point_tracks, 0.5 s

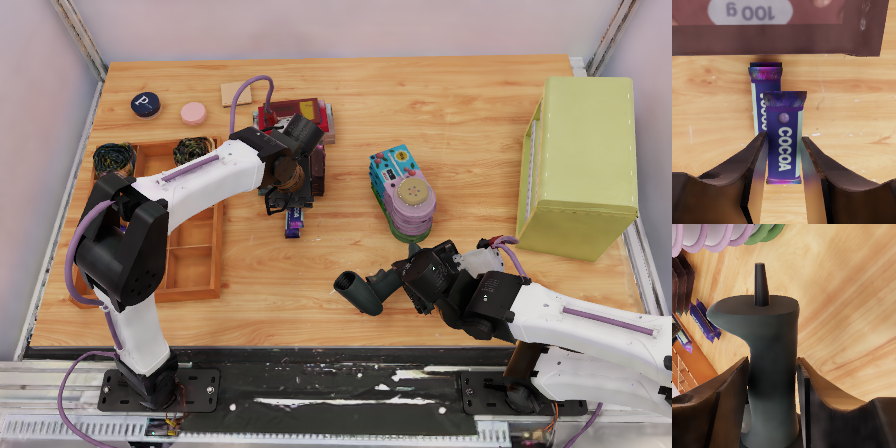R 120 85 924, -12 -27 95, 46 84 30, 35. L -75 -38 1005, 7 7 100, 100 -4 -7, 25. Camera 936, -3 -48 -88
0: (424.9, 301.4, 0.810)
1: (398.5, 259.9, 0.916)
2: (411.9, 285.7, 0.932)
10: (285.8, 195.9, 0.886)
11: (307.9, 203.1, 1.004)
12: (284.3, 204.0, 1.007)

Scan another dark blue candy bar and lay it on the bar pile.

0: (424.9, 301.5, 0.810)
1: (402.9, 268.3, 0.921)
2: (407.8, 277.7, 0.927)
10: (283.5, 200.9, 0.908)
11: (299.6, 208.3, 1.028)
12: (282.2, 208.8, 1.028)
